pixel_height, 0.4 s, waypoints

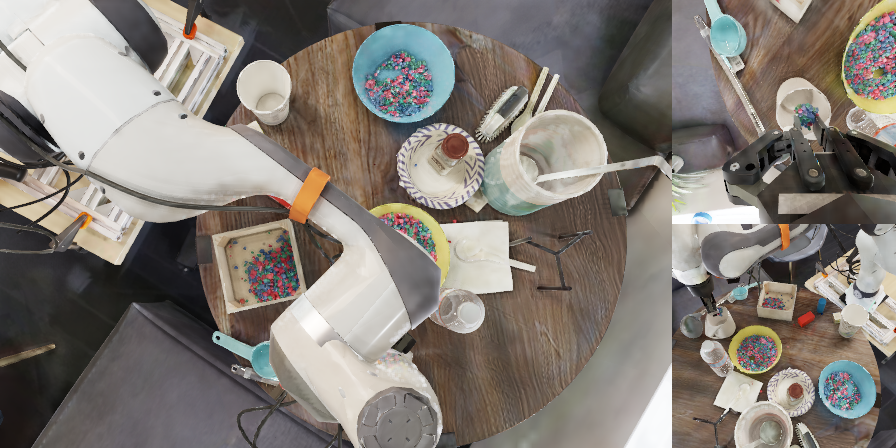R 51 780 -117, 0 100 1, 68 0 73, 19. Camera 919, 0 99 11, 100 0 0

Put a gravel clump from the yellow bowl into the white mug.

R369356084499500500482
